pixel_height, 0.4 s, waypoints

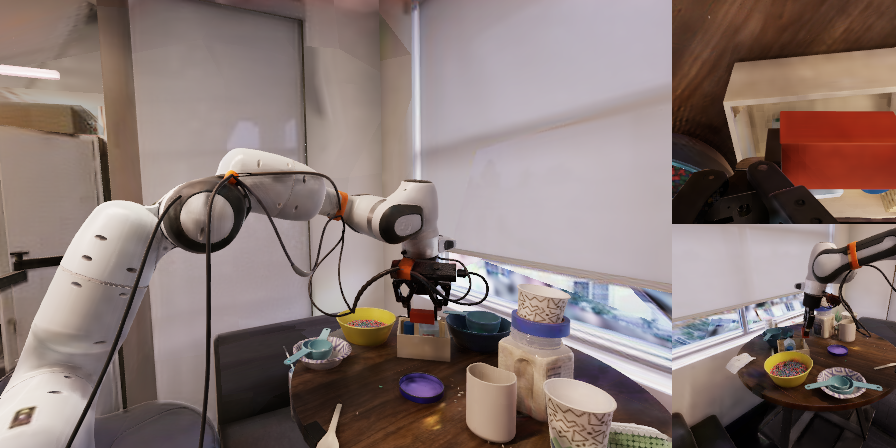R 214 290 818, 8 98 20, -94 0 34, 60. Camera 407, 0 7 100, 100 2 0

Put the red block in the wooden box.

R423315108499490501460
